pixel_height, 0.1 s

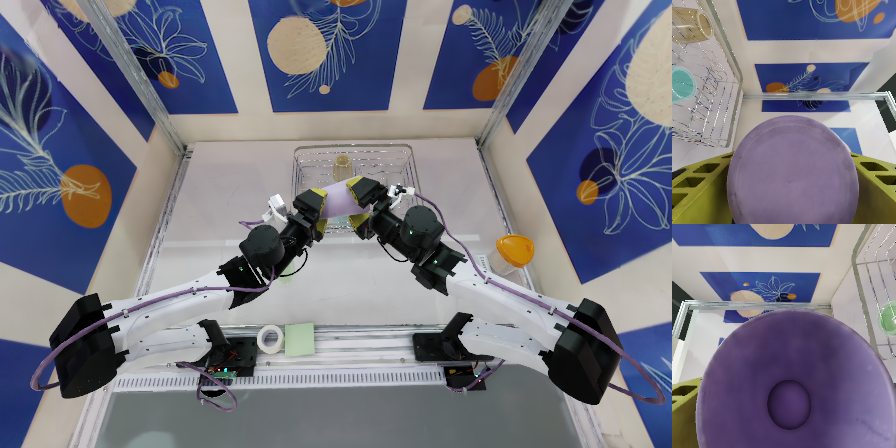R 27 554 400, -71 1 71, 2 100 0, 92. L -33 556 384, 57 0 82, 0 -100 0, 70. Camera 854, -1 86 51, 100 1 0

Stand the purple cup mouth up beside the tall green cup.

R350198300501500499460 L325205299500501500459
